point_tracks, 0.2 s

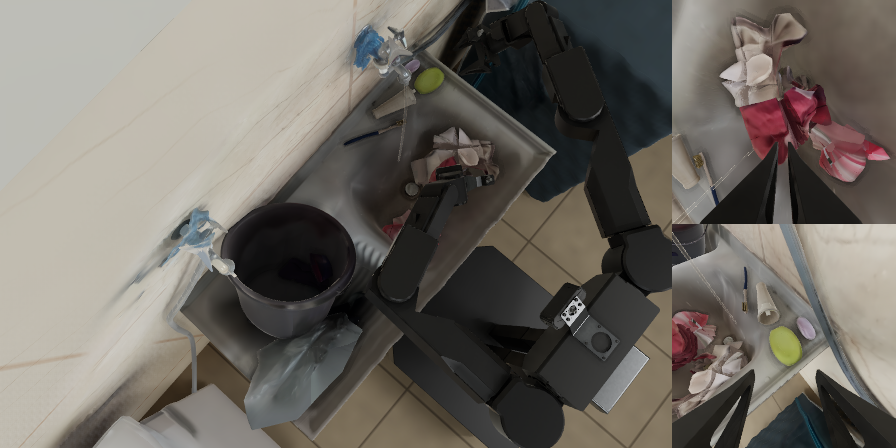R 336 -440 1390, -71 26 66, -20 -97 17, 69. L 308 -113 1407, 14 -18 97, 18 97 15, 10. Camera 1615, -1 -17 -99
0: (501.7, 38.4, 1.311)
1: (464.7, 75.6, 1.382)
2: (456.9, 45.6, 1.397)
10: (452.5, 187.5, 1.290)
11: (449.7, 188.0, 1.409)
12: (448.1, 177.1, 1.405)

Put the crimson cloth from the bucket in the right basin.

0: (501.7, 38.3, 1.311)
1: (464.7, 75.8, 1.382)
2: (456.7, 45.3, 1.397)
10: (451.5, 189.2, 1.329)
11: (450.0, 189.4, 1.447)
12: (448.3, 182.5, 1.445)
